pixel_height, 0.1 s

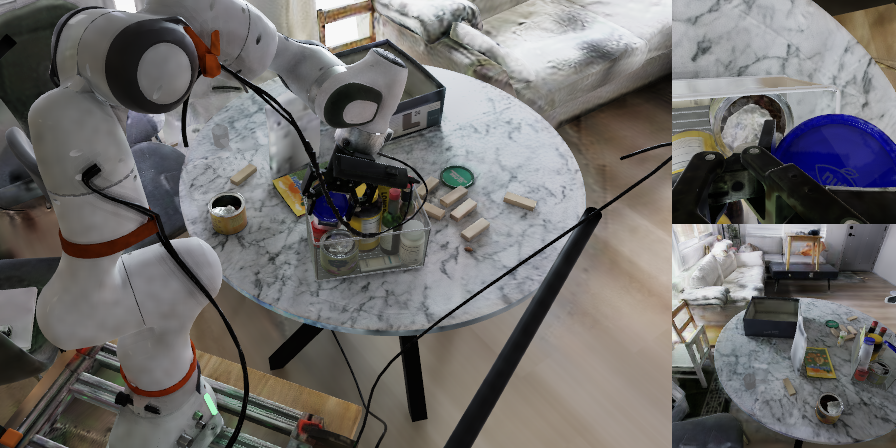R -22 876 882, -32 93 -19, -93 -35 -13, 76. Camera 1058, -1 71 70, 100 1 0

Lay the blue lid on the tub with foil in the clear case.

R329218167501501500484
